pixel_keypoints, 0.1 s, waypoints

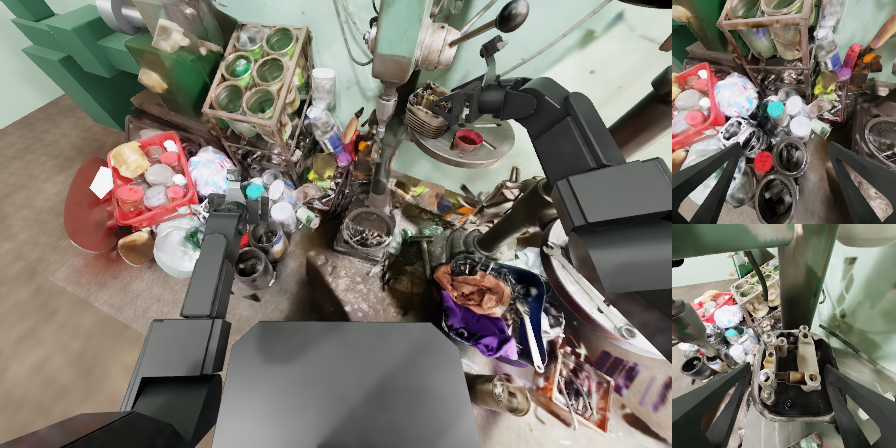R 261 -298 541, -60 -39 70, 75 -56 34, 83. L -255 -69 643, -11 -44 89, 99 5 14, 99. Base. Camera 935, 0 -50 -87

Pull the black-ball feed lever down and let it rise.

R691330427618330445646310435 L398489500 B500500500
